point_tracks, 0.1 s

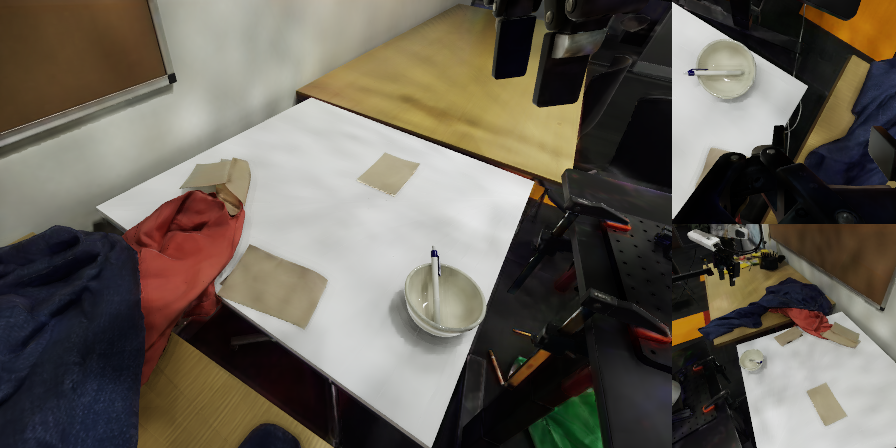R 124 -93 217, 14 81 57, -4 58 -82, 65. Camera 508, 9 -72 -69
0: (581.5, -211.7, 0.149)
1: (506.1, 64.5, 0.252)
2: (564.5, 95.7, 0.183)

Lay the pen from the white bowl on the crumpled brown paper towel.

0: (558.8, -100.2, 0.169)
1: (497.3, 110.7, 0.268)
2: (541.6, 141.3, 0.226)
